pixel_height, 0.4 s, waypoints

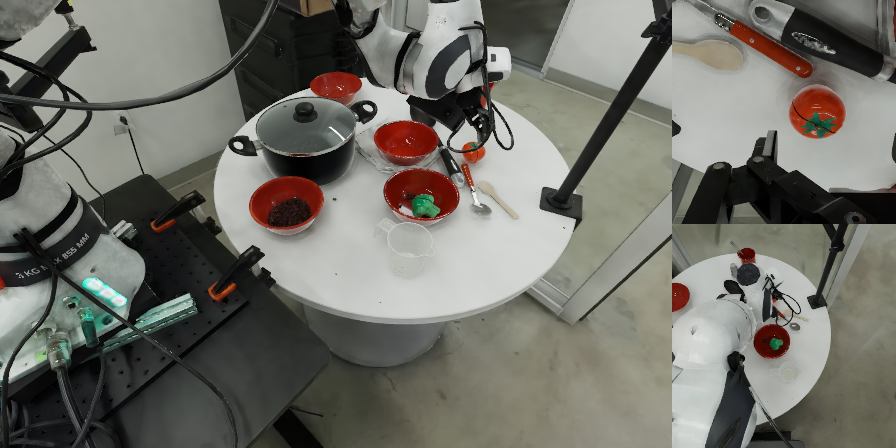R 296 496 709, 35 92 19, -53 3 85, 83. Camera 594, -3 75 66, 100 4 0

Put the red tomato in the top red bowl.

R473151027503500500499
